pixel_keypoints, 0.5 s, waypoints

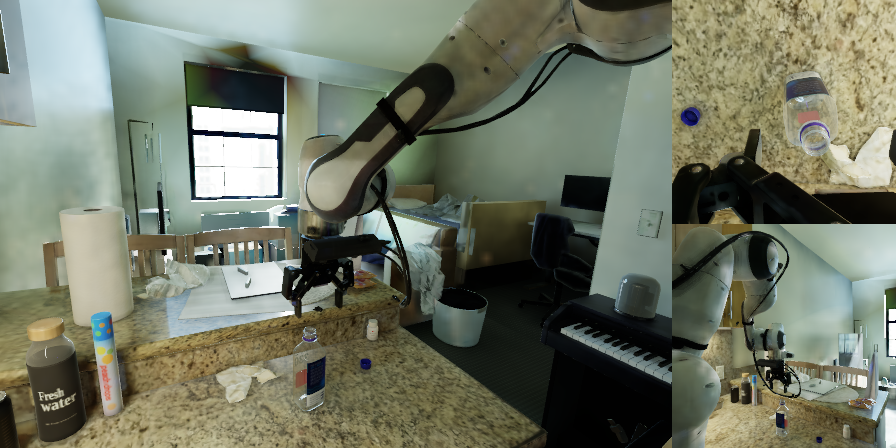R -34 180 676, -2 98 21, -87 8 -49, 89. Camera 541, 3 -98 -19

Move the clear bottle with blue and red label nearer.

R481552532502626528456642527
